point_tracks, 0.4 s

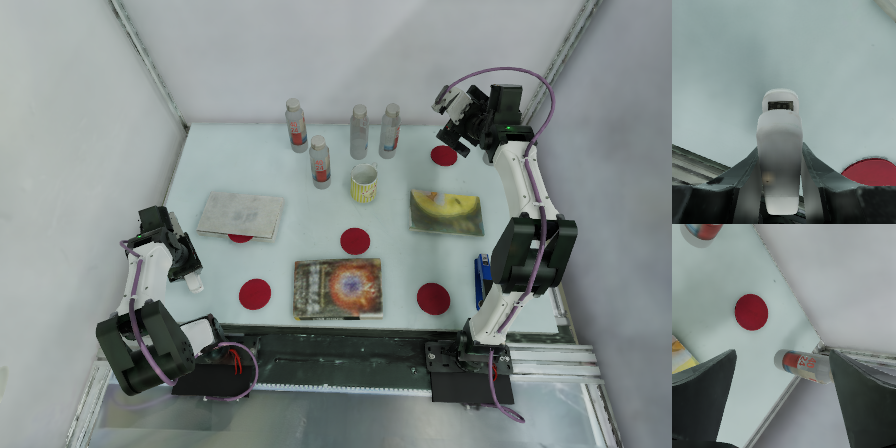R 327 -251 936, -24 -43 87, 53 -81 -25, 87. L -381 125 961, -15 21 97, 88 -41 23, 30. Camera 950, -3 -50 -86
0: (493.3, 135.6, 0.831)
1: (451.6, 143.5, 0.949)
2: (477.6, 106.8, 0.923)
10: (178.1, 267.2, 0.845)
11: (199.4, 267.6, 0.967)
12: (180.8, 276.1, 0.955)

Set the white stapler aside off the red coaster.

0: (493.3, 135.5, 0.831)
1: (451.6, 143.4, 0.949)
2: (477.7, 106.6, 0.923)
10: (165.8, 269.0, 0.871)
11: (186.1, 267.5, 0.991)
12: (174.2, 272.1, 0.986)
